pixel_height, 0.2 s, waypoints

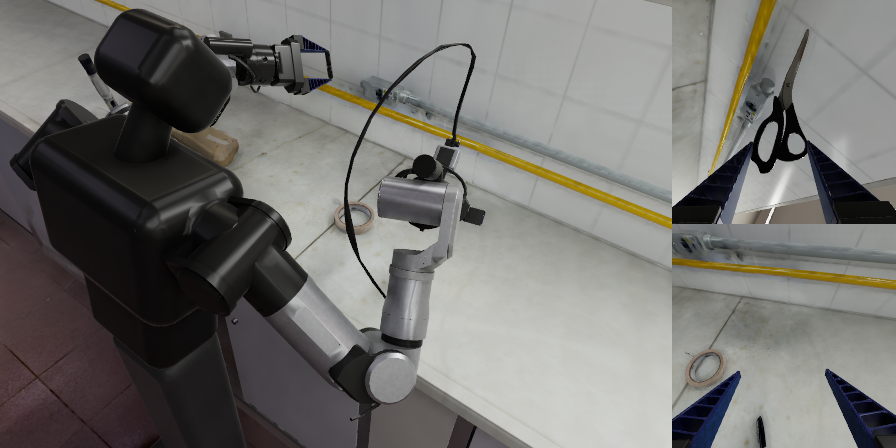R 215 730 819, 30 59 75, 92 1 -38, 103. L -25 631 1204, 80 30 52, -14 -75 64, 66. Camera 907, 0 69 72, 100 0 0

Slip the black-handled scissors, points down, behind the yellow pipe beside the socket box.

L328051296476477489459
